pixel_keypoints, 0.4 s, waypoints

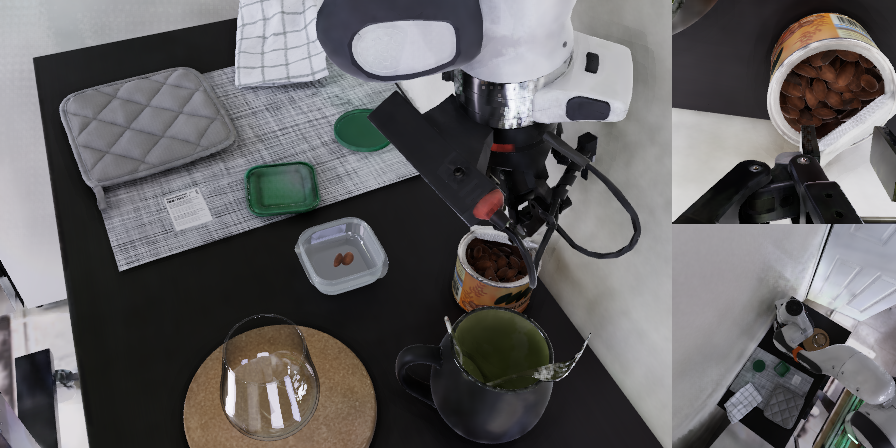R 169 -5 687, 18 59 78, -48 -64 60, 31. Camera 621, 0 -68 -73

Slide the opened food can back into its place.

R657370505679513509629481501
